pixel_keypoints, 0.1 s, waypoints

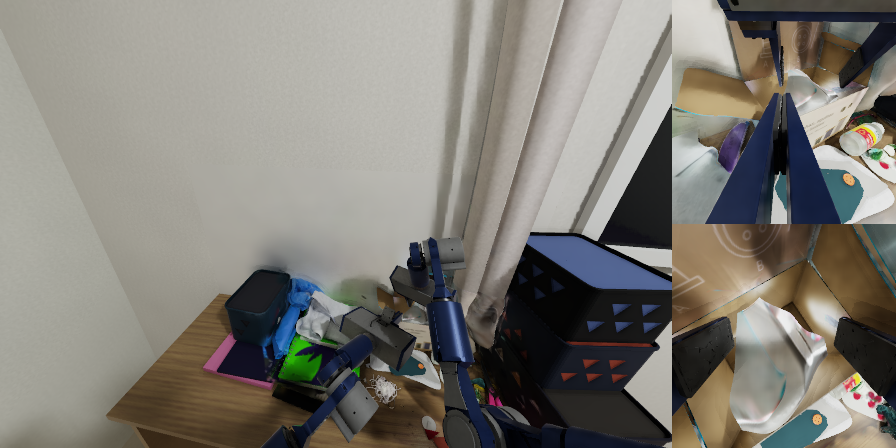R 268 257 687, 34 64 69, 74 27 -61, 85. L 173 262 639, 60 3 80, 77 26 -58, 0. Base. Camera 621, 1 -91 -41

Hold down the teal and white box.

R586605505571616508607645500 L543661505565641505558636505 B500500500
